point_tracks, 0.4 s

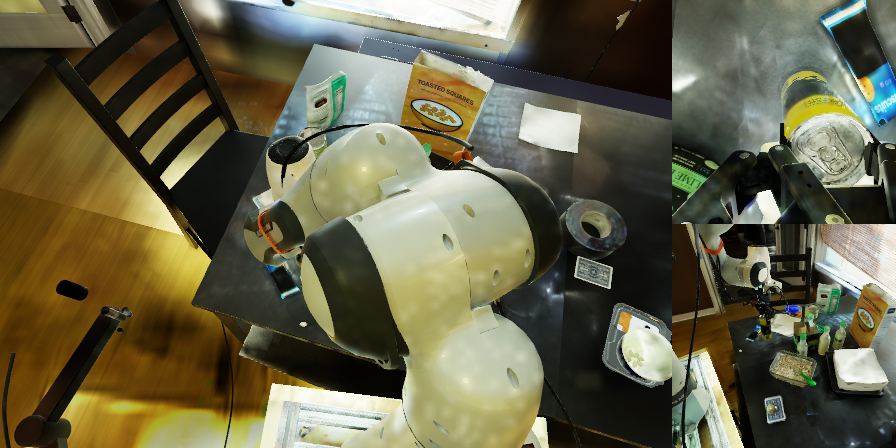R -76 38 1007, 2 47 88, -100 -1 2, 48. Camera 1035, 0 -46 -89
0: (299.0, 215.3, 0.902)
1: (318.2, 240.4, 1.007)
2: (289.2, 240.2, 1.008)

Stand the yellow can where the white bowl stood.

0: (298.3, 215.6, 0.910)
1: (308.3, 239.9, 1.016)
2: (296.7, 239.7, 1.017)
